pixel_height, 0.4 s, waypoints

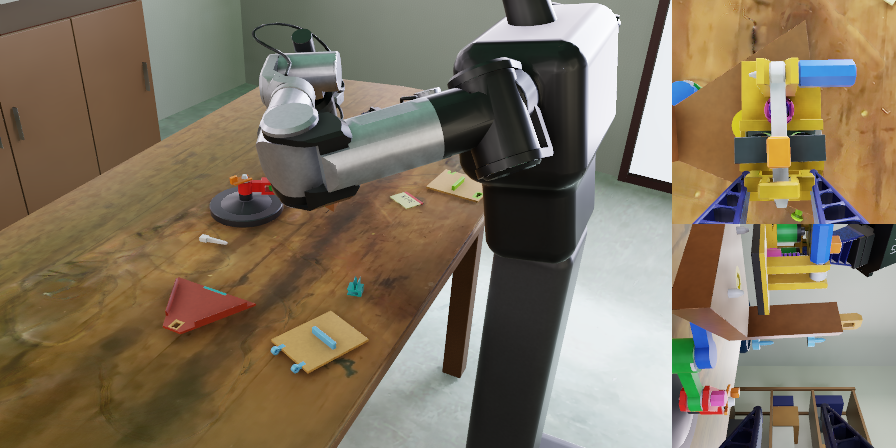R 17 637 1405, -72 -2 -69, 5 -100 -3, 33. L -18 630 1258, 15 85 50, 93 4 -36, 34. Camera 788, 0 51 86, 100 0 0

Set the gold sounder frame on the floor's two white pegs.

R343143152500500500499 L327169160500496501466
